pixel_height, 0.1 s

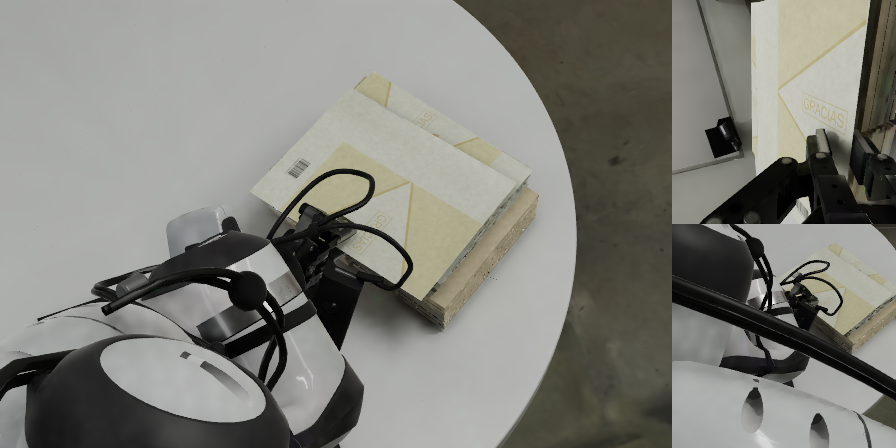R 4 939 598, 53 49 69, -28 87 -40, 20. Camera 1032, 0 84 55, 100 0 0

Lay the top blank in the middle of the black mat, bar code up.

R340228108505500498480
